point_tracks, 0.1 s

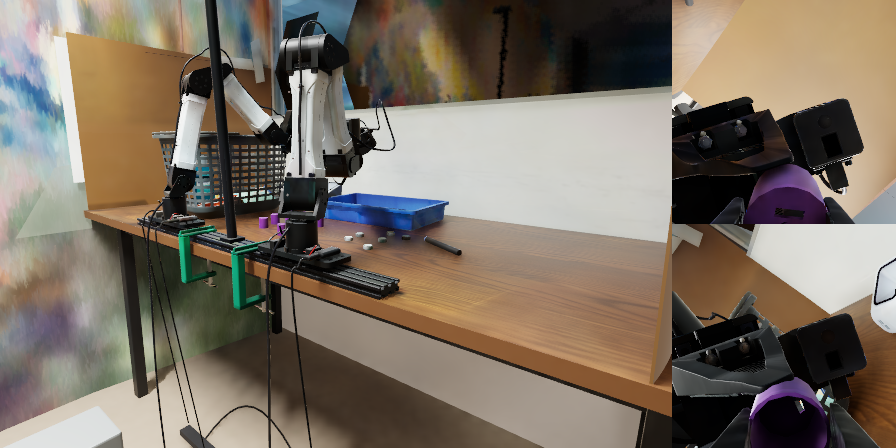R 2 -206 1130, -19 -29 94, 53 77 35, 27. L -11 -214 1150, 76 24 -60, 46 -85 25, 26. Camera 242, 0 -98 -20
0: (345.5, 157.6, 1.017)
1: (332.3, 145.1, 1.122)
2: (341.0, 158.8, 1.138)
10: (302.7, 145.6, 1.222)
11: (335.8, 144.0, 1.155)
12: (328.4, 156.9, 1.144)

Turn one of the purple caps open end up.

0: (345.5, 157.5, 1.017)
1: (332.9, 145.8, 1.123)
2: (340.5, 157.8, 1.137)
10: (302.7, 145.5, 1.222)
11: (335.5, 144.3, 1.155)
12: (328.7, 156.3, 1.144)
